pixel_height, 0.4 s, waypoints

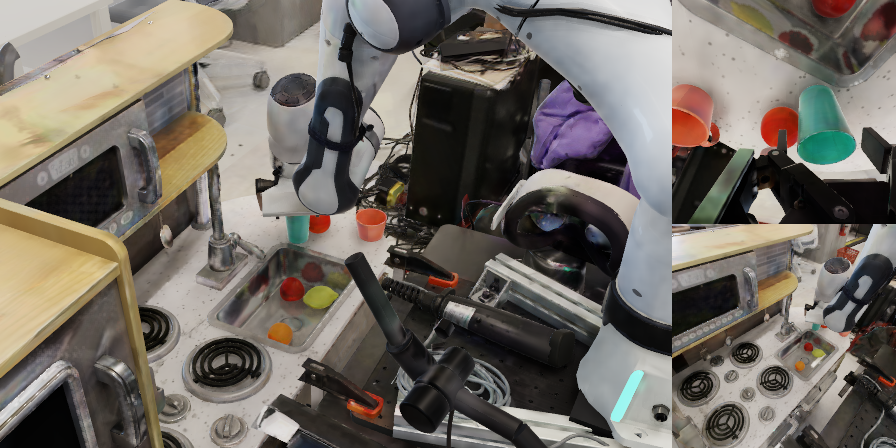R -71 798 1201, -3 91 41, -100 0 -9, 68. Camera 856, 0 57 83, 100 0 0

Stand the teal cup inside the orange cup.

R297213057499500500495
